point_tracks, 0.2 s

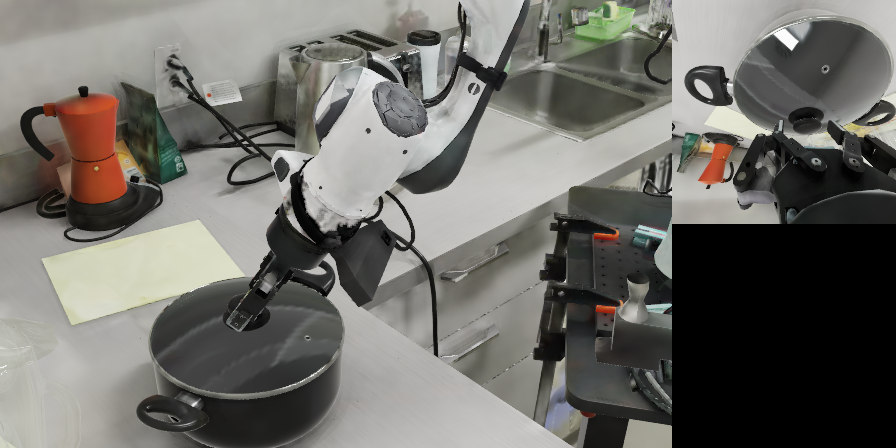R -112 102 1037, -52 66 55, -27 48 -83, 75. Camera 751, 0 -87 -50
0: (293.6, 244.1, 0.971)
1: (259.4, 285.3, 1.077)
2: (231.8, 328.7, 0.998)

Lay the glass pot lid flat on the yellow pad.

0: (294.2, 244.9, 0.971)
1: (259.9, 286.2, 1.076)
2: (232.4, 329.3, 0.997)
